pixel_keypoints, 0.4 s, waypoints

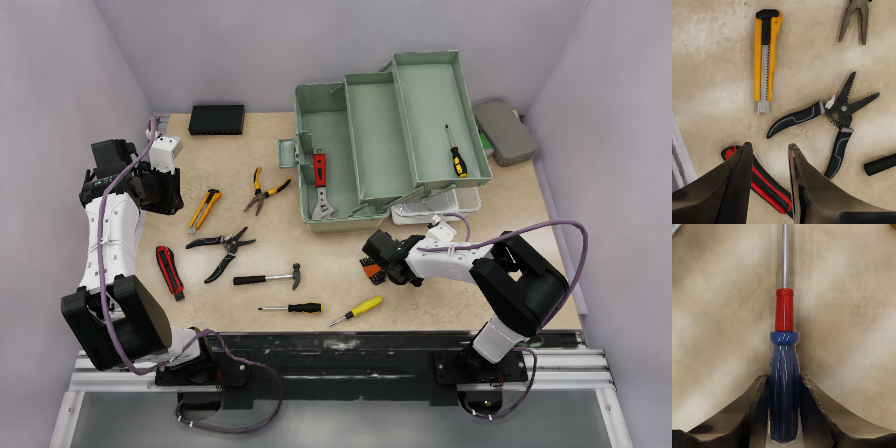R 205 105 1029, 47 -11 87, 72 63 -31, 20. L -368 -53 928, 16 -16 97, 97 23 -12, 28. Camera 972, 0 -48 -88

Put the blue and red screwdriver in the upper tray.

R602569348614535354620545363 L306475500350470500328462500
